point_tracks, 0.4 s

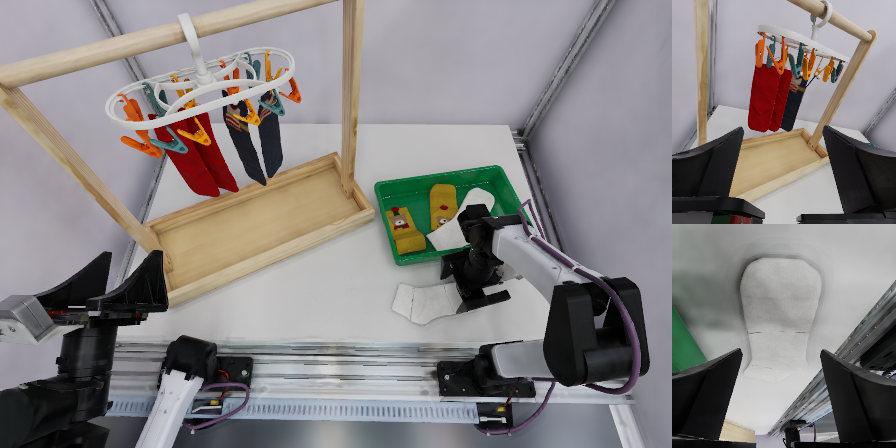R 280 162 854, 10 58 81, 23 78 -58, 86. L -297 49 511, 2 -98 21, 94 -5 -32, 87. Camera 864, -1 -52 -86
0: (464.2, 268.6, 0.756)
1: (445.4, 273.4, 0.884)
2: (464.3, 313.5, 0.823)
10: (113.7, 347.9, 0.486)
11: (155.6, 258.1, 0.494)
12: (98.3, 259.7, 0.528)

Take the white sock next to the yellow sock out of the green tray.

0: (474.2, 262.1, 0.719)
1: (437.7, 261.4, 0.845)
2: (461.5, 303.6, 0.803)
10: (113.6, 348.0, 0.486)
11: (155.5, 258.2, 0.494)
12: (98.1, 259.8, 0.528)
